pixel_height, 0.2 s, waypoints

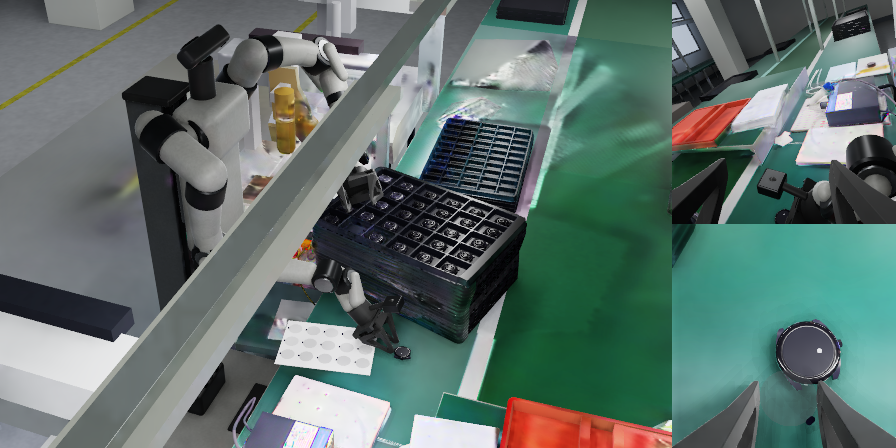R 136 1311 1399, 66 70 -27, -37 -1 -93, 34. L 57 1018 1573, 0 0 -100, -94 35 0, 59. Camera 1327, 0 56 83, 100 0 0

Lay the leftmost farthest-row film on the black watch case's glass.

R392344016500500500495 L360204309500500500501
